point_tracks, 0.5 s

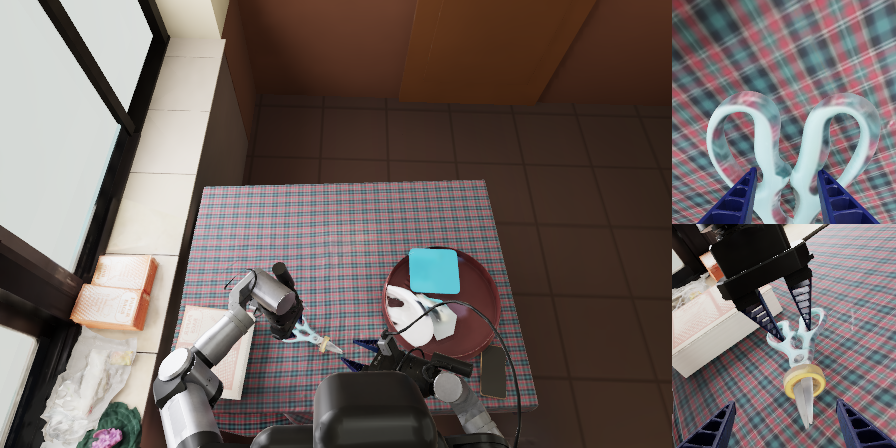R 39 344 1173, -86 -23 45, 50 -50 71, 66. L -119 311 1279, 13 52 84, 43 -80 43, 40. Camera 1324, 1 -47 -88
0: (390.8, 367.1, 1.118)
1: (342.6, 361.8, 1.143)
2: (357.7, 339.6, 1.203)
10: (287.0, 314.8, 1.178)
11: (300.7, 319.6, 1.292)
12: (291.1, 337.8, 1.266)

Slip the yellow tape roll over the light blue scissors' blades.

0: (394.4, 368.4, 1.112)
1: (345.7, 363.1, 1.136)
2: (360.9, 340.5, 1.197)
10: (291.0, 317.9, 1.193)
11: (298.5, 327.3, 1.301)
12: (295.3, 333.3, 1.292)
